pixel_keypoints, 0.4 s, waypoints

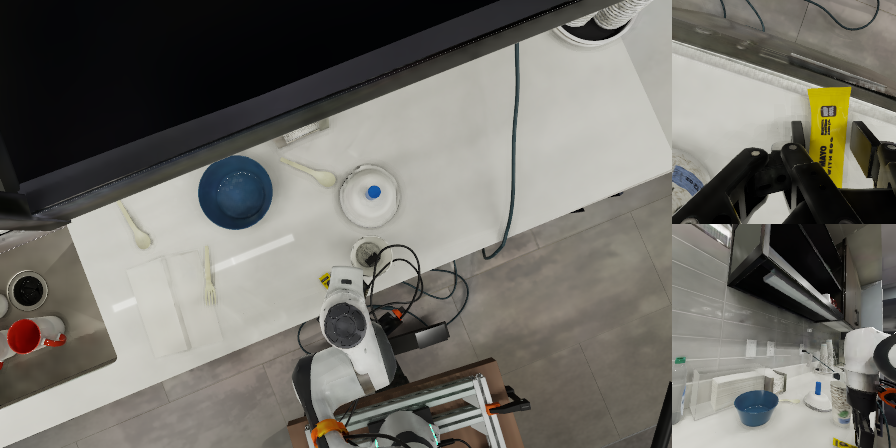R 16 181 990, 0 5 100, -76 65 -3, 38. Camera 1013, 0 -4 -100

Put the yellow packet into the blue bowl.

R508621508517597507497623507
